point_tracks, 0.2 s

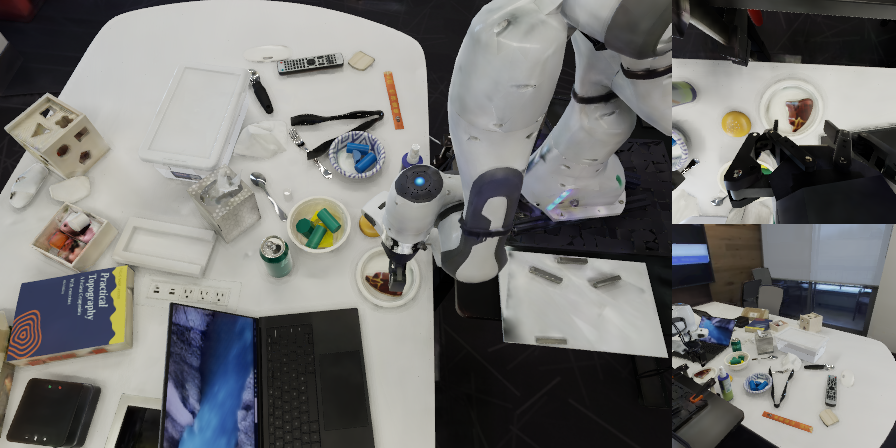R 127 96 965, 0 46 89, -5 89 -46, 79. Camera 994, 0 -45 -89
0: (400.3, 244.8, 0.859)
1: (393.3, 247.3, 0.988)
2: (393.6, 288.9, 0.942)

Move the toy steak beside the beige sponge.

0: (402.6, 248.9, 0.858)
1: (396.2, 250.3, 0.987)
2: (394.6, 291.9, 0.943)
